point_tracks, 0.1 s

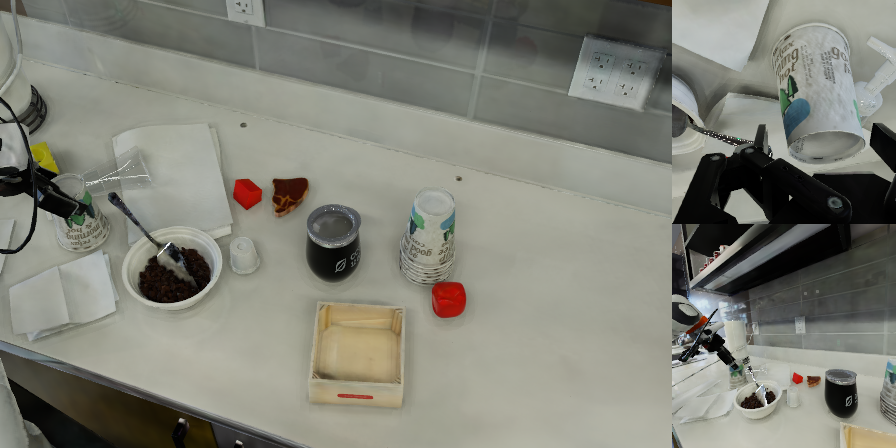R -431 -48 1199, 39 23 89, -70 -56 45, 89. Camera 999, 0 -63 -78
0: (11.1, 172.3, 1.092)
1: (87.4, 212.9, 1.174)
2: (51.4, 176.5, 1.224)

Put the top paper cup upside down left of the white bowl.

0: (10.7, 171.0, 1.090)
1: (87.0, 211.9, 1.172)
2: (50.9, 175.4, 1.221)
